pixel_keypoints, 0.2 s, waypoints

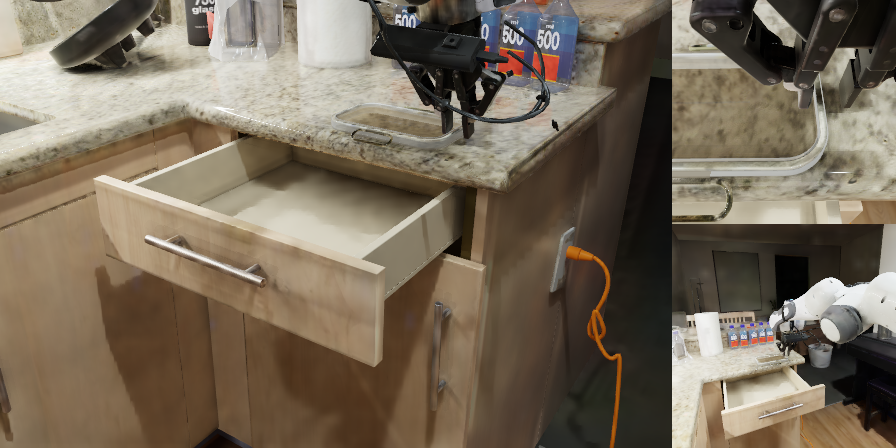R 170 -136 981, 17 75 64, 82 26 -52, 28. Camera 328, 0 -90 -43

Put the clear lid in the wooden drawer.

R614244502607356501635364503
